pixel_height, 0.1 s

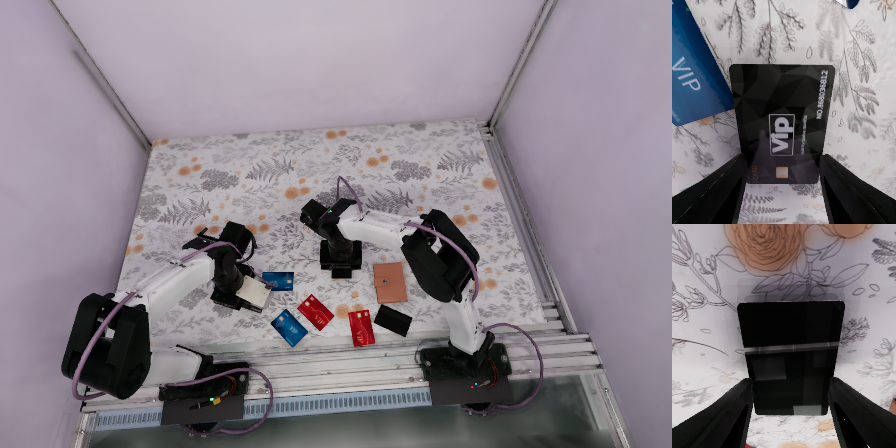R -4 886 375, 1 100 -2, 100 -1 -2, 53. L -258 878 297, 1 100 0, -30 1 -95, 53. Camera 912, -2 87 50, 100 2 0

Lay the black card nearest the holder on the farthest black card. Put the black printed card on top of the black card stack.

R341265032502499501485 L242295033499500500485
